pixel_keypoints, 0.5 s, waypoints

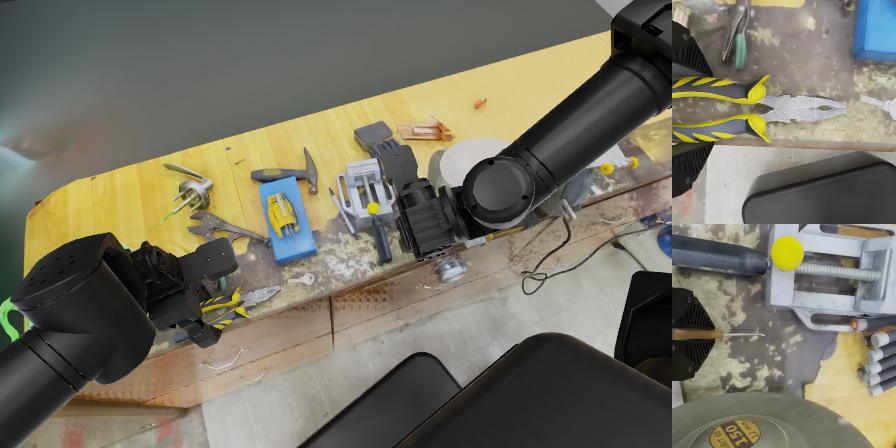R 156 39 740, 12 22 97, 95 -31 -4, 8. L -230 168 686, 5 41 91, 39 83 -40, 59. Camera 701, 0 -44 -90

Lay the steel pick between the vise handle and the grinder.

R587512503571534502591525502 L346616498380674495367604502
